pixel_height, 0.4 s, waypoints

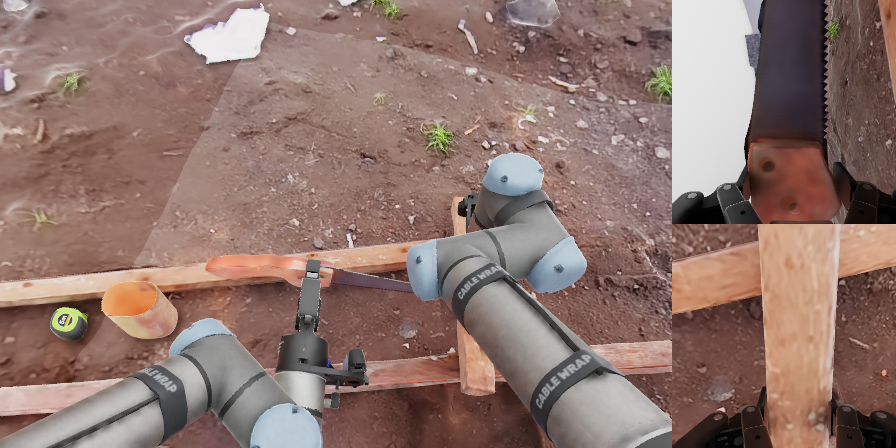R 270 811 323, 4 99 -16, 99 -6 -10, 48. L -33 676 293, 8 5 100, -9 100 -4, 73. Camera 927, 1 87 50, 100 -1 0

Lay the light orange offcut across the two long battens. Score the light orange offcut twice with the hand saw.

R470288111500500500460 L313273250500500500460
